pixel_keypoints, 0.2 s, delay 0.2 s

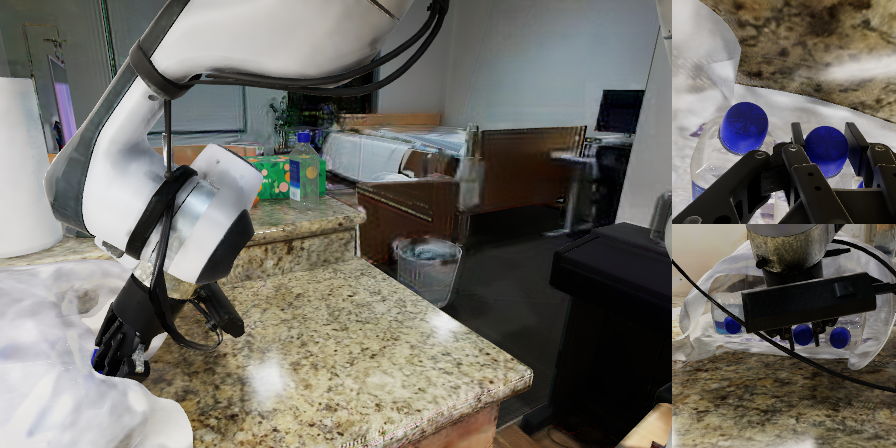R -304 209 517, -55 83 11, 52 44 -73, 32. Camera 391, 2 -95 -31

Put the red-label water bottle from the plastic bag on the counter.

R319613499271719477273736521
